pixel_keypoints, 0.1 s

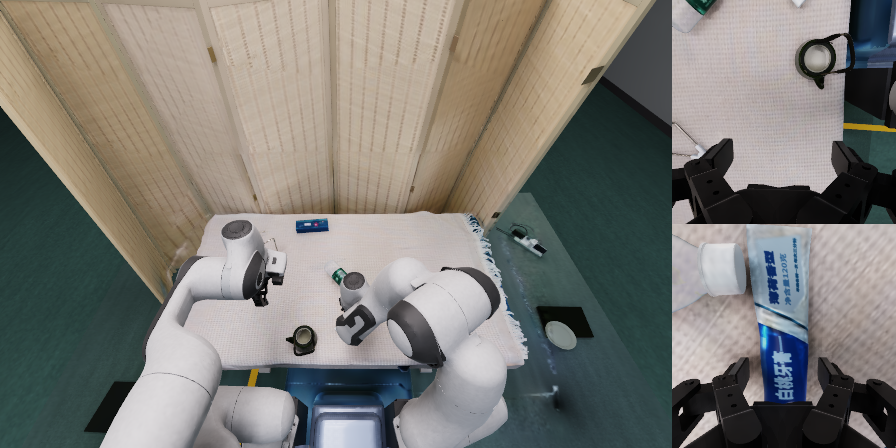R 66 383 1111, 3 63 78, 62 60 -50, 62. L -220 212 881, 2 61 79, -4 79 -61, 85. Camera 1138, -3 -62 -79

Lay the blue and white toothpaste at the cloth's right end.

R516622498510628498523651499
